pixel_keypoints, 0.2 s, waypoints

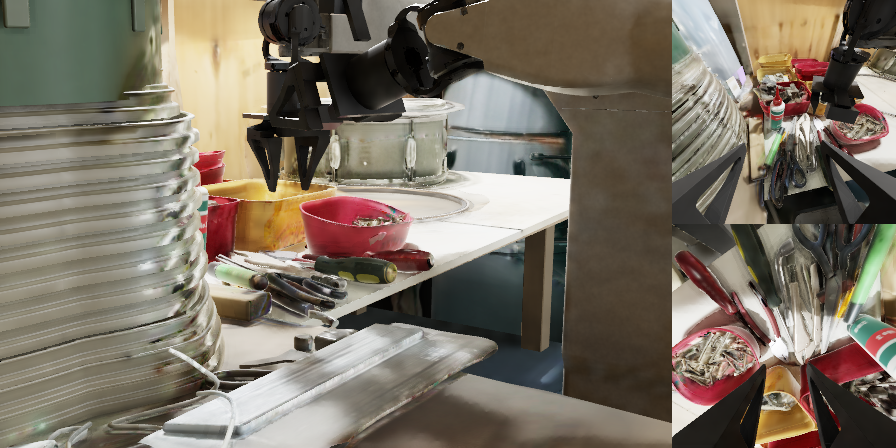R -62 -55 1160, 0 99 16, -86 8 -50, 47. L -30 -120 954, -67 25 69, 69 -13 72, 89. Camera 275, 0 -98 -18

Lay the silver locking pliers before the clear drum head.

R435329480458464487411471480 L551275500
